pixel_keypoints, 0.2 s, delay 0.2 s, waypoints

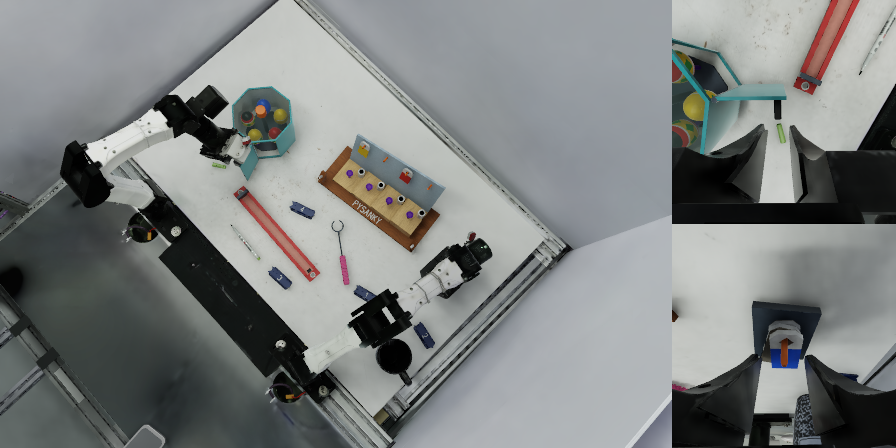R 268 165 1445, 0 21 98, 66 73 -16, 44. L -286 -181 1413, 49 44 75, -43 87 -22, 25. Camera 1487, 0 -22 -98

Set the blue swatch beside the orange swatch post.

R604583502587575503605605502 L365364499390413499400388500
